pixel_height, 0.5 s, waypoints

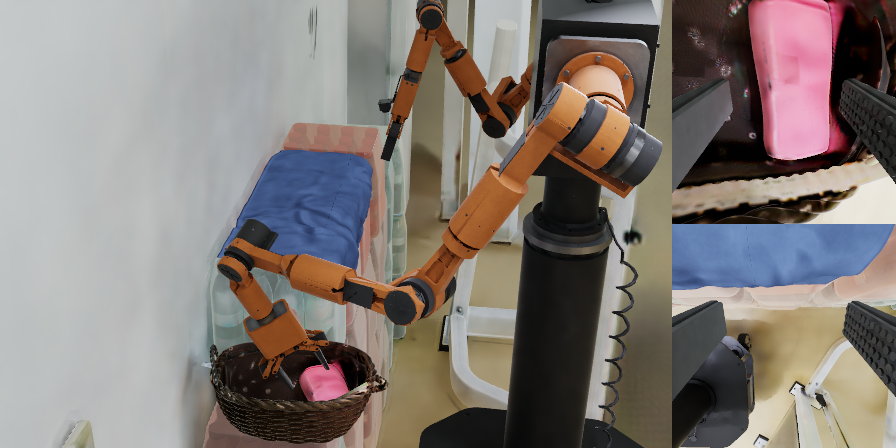R 116 971 2191, -26 96 3, 17 1 99, 72. L -52 1162 1606, 36 88 31, 88 -43 20, 68. Camera 1264, 0 47 88, 100 0 0

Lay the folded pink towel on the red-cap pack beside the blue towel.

R388152292500500500500 L313387069500499500460
